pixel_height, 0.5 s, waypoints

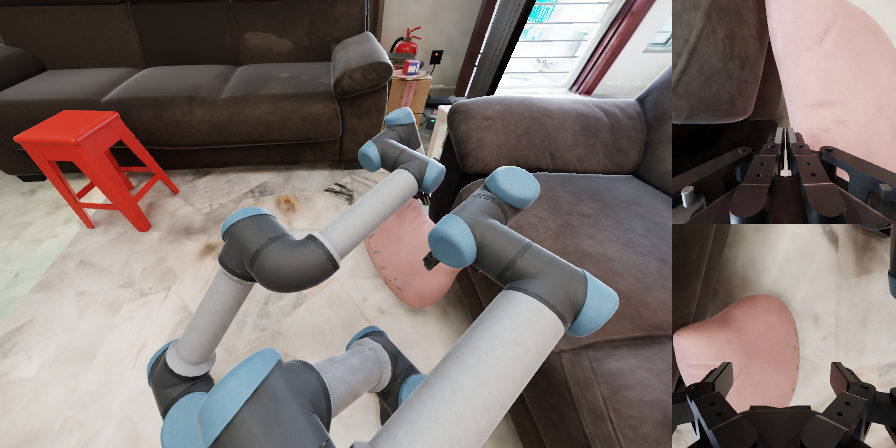R 269 545 376, -5 98 18, -89 3 -45, 85. L 294 569 631, 43 88 -20, -89 38 -24, 4. Camera 914, -1 74 68, 100 1 0

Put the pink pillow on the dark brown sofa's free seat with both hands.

R442259369500500500500 L429201331504503502513
